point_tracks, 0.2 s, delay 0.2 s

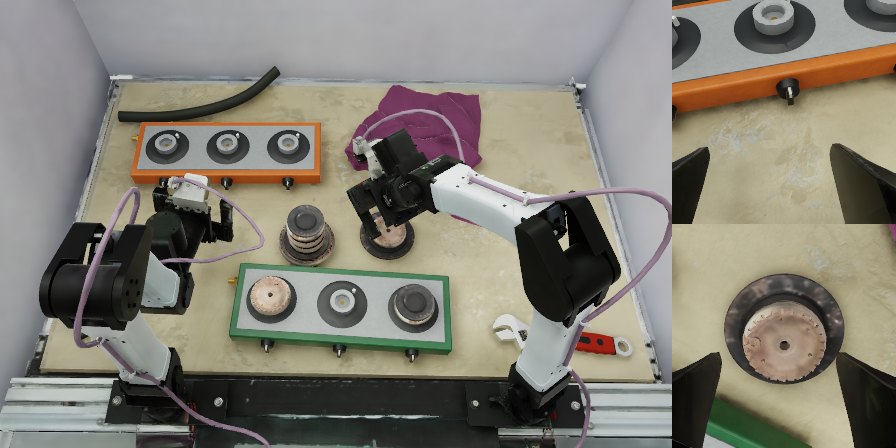R 100 -9 1036, -26 10 96, 85 -45 27, 87. L -256 -40 1044, 14 -74 66, 98 18 -1, 88. Camera 962, 1 -49 -87
0: (411.2, 212.1, 0.921)
1: (364.3, 232.0, 1.022)
2: (409.1, 207.3, 1.051)
10: (186.3, 250.8, 0.965)
11: (233.1, 208.8, 1.044)
12: (179.2, 199.1, 1.045)

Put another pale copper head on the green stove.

0: (410.4, 212.0, 0.929)
1: (363.5, 232.0, 1.030)
2: (408.3, 206.7, 1.059)
10: (186.3, 250.7, 0.965)
11: (233.1, 208.7, 1.044)
12: (179.2, 199.0, 1.044)
